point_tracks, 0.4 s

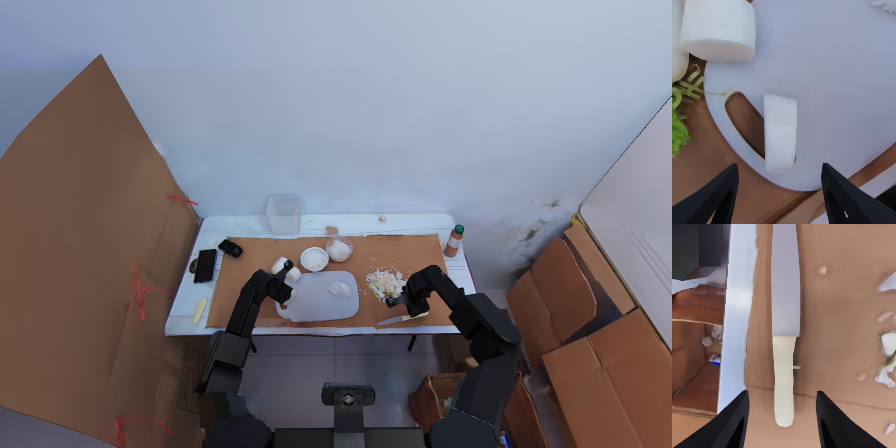R 270 310 1218, -1 67 74, -21 -73 65, 42. L -195 253 1243, 22 41 89, 81 43 -40, 54. Camera 1183, -1 -66 -75
0: (417.3, 292.7, 1.129)
1: (414.1, 317.9, 1.198)
2: (408.0, 302.4, 1.238)
10: (270.0, 285.0, 1.136)
11: (290.5, 298.2, 1.228)
12: (275.3, 288.0, 1.257)

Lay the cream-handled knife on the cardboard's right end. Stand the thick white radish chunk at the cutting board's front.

0: (417.8, 292.8, 1.128)
1: (415.6, 318.1, 1.196)
2: (409.1, 302.2, 1.238)
10: (269.7, 284.3, 1.137)
11: (290.0, 298.0, 1.228)
12: (274.7, 287.5, 1.258)
